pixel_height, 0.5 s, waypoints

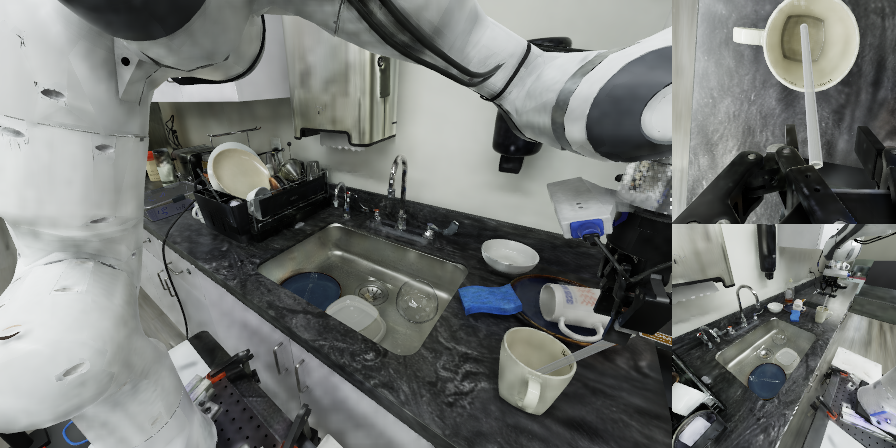R 351 296 267, 2 100 -1, 49 0 87, 47. Camera 489, -2 45 89, 100 5 0

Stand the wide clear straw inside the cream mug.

R637270277499500499499
